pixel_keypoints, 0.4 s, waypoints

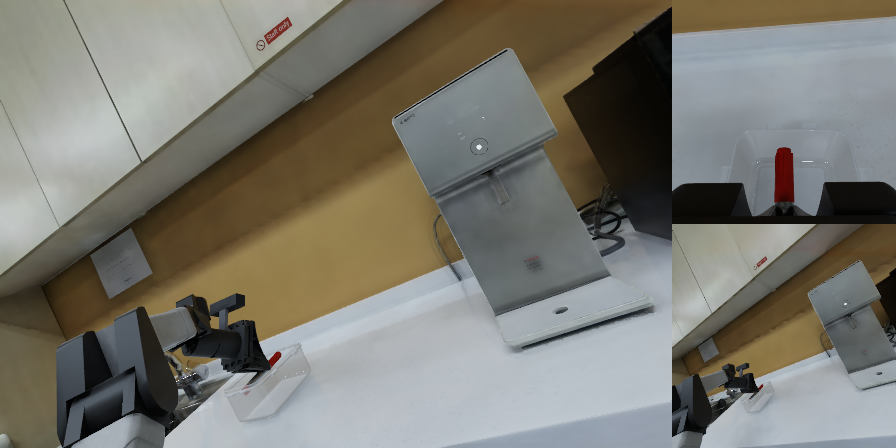R -167 332 758, 58 36 74, 81 -40 -44, 13. Camera 267, -45 -89 4

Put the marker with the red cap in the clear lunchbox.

R392728507432733497438730505
